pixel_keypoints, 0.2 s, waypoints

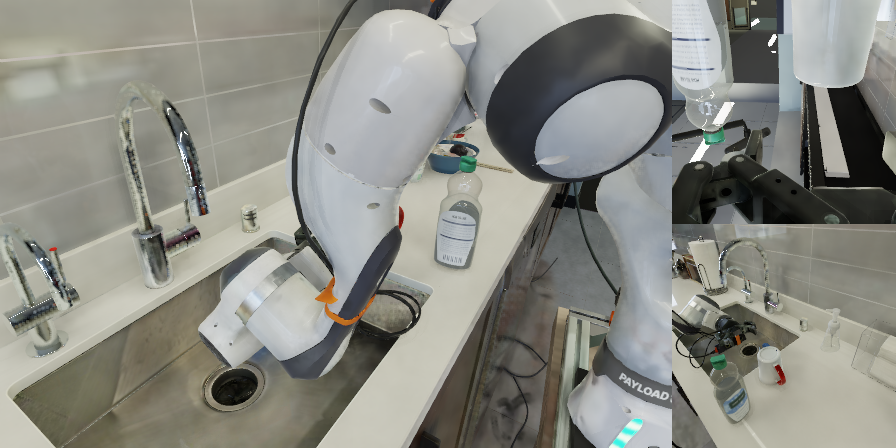R 43 -5 763, 61 -52 60, -79 -31 54, 88. Camera 477, 0 -88 -48

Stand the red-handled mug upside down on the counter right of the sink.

R490543495554500490508475493
